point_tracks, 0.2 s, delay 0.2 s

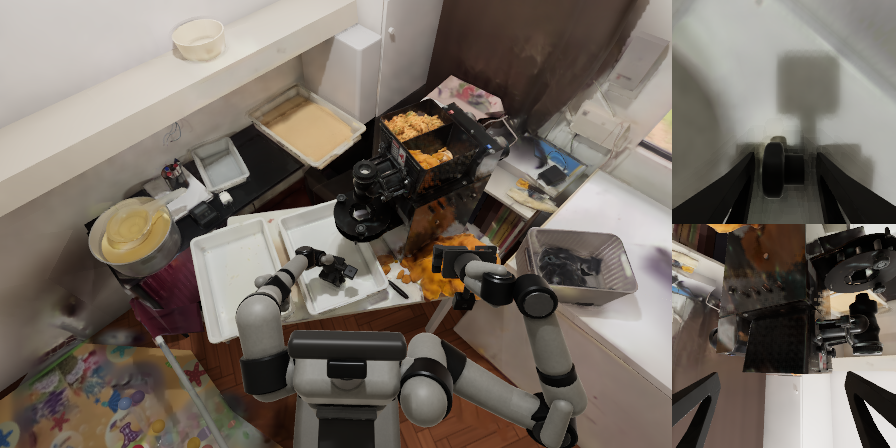R 288 61 862, 7 -30 95, -100 -1 7, 89. L 17 220 1409, 38 66 65, -49 74 -46, 43. Camera 1324, -2 -54 -84
0: (471.7, 271.2, 0.748)
1: (480.6, 250.1, 0.858)
2: (433.7, 249.3, 0.865)
10: (328.2, 262.4, 1.331)
11: (336.4, 287.2, 1.395)
12: (344.2, 274.0, 1.424)

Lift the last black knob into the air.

10: (328.3, 262.5, 1.331)
11: (336.5, 287.4, 1.394)
12: (344.4, 274.0, 1.423)
